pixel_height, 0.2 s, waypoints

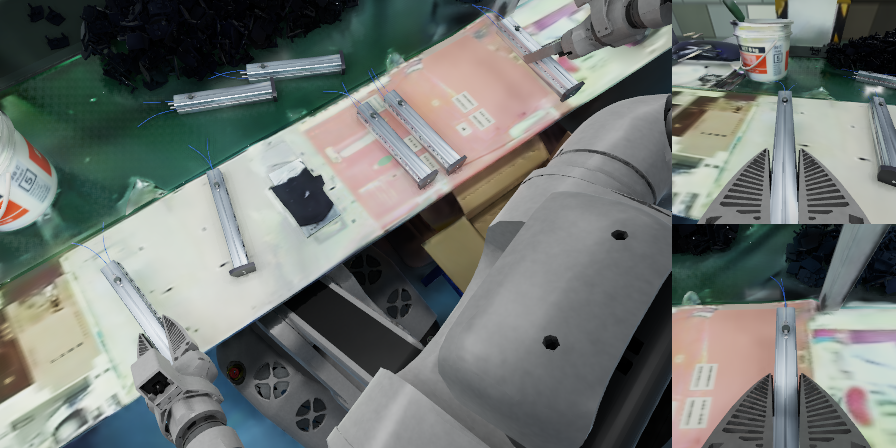R 456 751 704, -27 86 43, 84 0 54, 34. L -310 752 91, -56 56 61, 74 0 68, 38. Base. Camera 834, 0 93 36, 100 0 0

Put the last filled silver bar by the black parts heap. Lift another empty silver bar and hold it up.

R537055082499500499466 L156331082500500500462 B500500500
